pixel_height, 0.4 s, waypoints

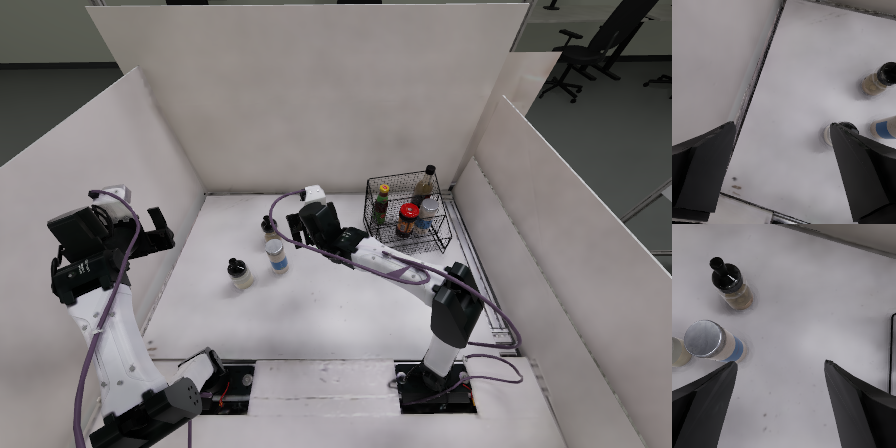R -78 617 488, -34 48 81, 93 0 38, 83. L -466 512 381, -25 46 85, 96 0 28, 92. Camera 850, -1 77 63, 100 1 0

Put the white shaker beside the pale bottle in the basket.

R279245187500502499502 L148237338500500500500
